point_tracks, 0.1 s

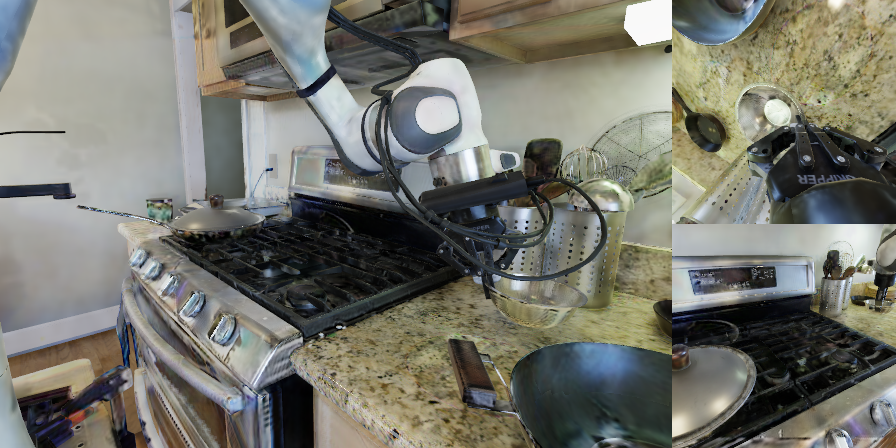R 238 101 573, 26 96 9, -89 20 41, 4. Camera 297, 0 -98 -21
0: (472.1, 214.8, 0.562)
1: (498.2, 288.3, 0.568)
2: (481.7, 290.4, 0.578)

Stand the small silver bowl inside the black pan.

0: (477.0, 206.1, 0.547)
1: (503.0, 282.2, 0.552)
2: (488.8, 284.0, 0.561)
